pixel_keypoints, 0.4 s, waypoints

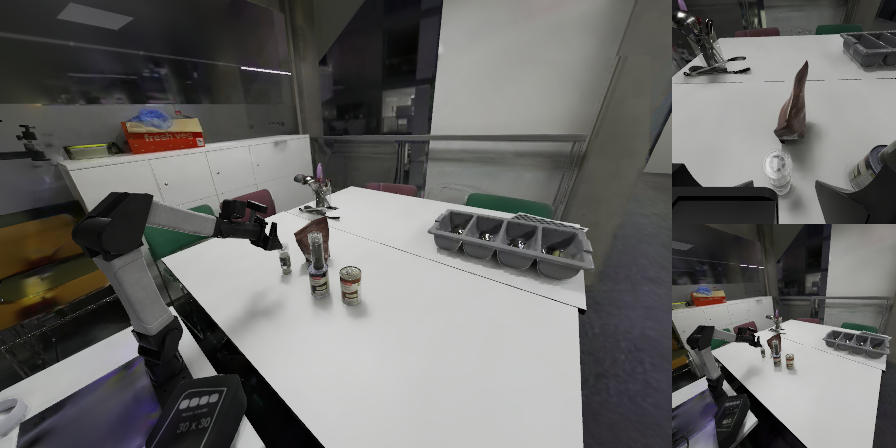R -237 77 891, 61 10 79, 75 26 -61, 74. Camera 586, -6 -91 -41

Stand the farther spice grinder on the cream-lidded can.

R401555496425547493438558500
